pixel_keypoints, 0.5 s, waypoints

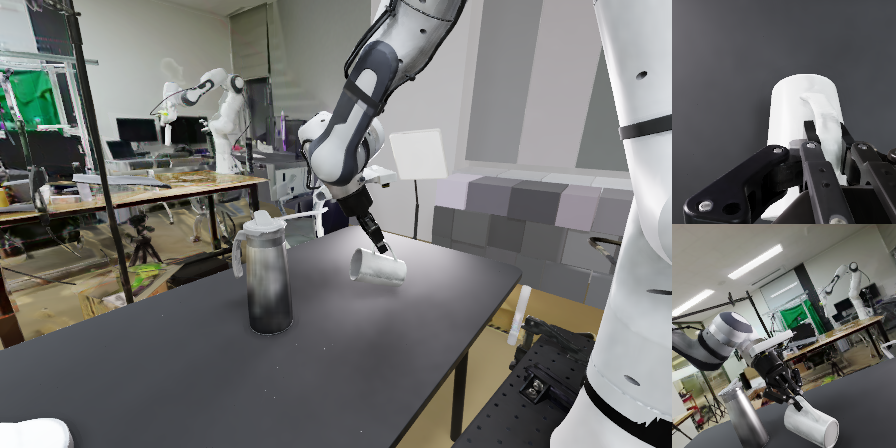R 112 57 801, 48 81 34, 17 29 -94, 17. Camera 430, 0 -95 -30

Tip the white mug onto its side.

R521495512548541503551546523
